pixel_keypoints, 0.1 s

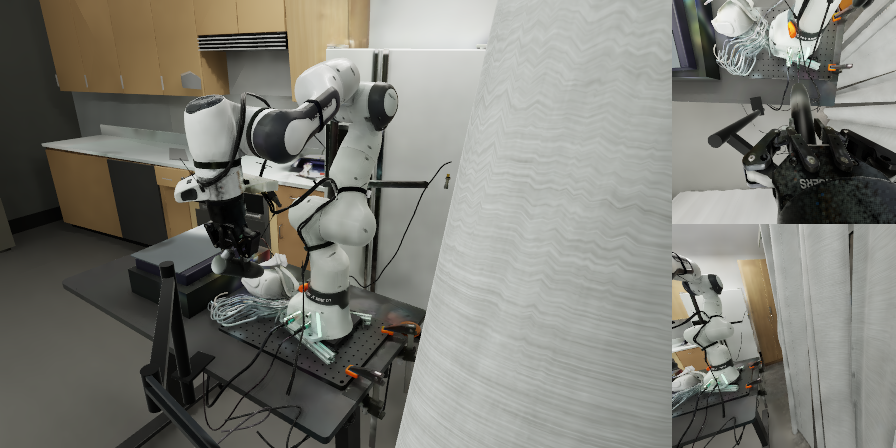R -212 85 875, 6 88 48, 85 20 -48, 40. Camera 750, 0 -93 -37

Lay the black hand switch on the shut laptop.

R370455568380522556386526577
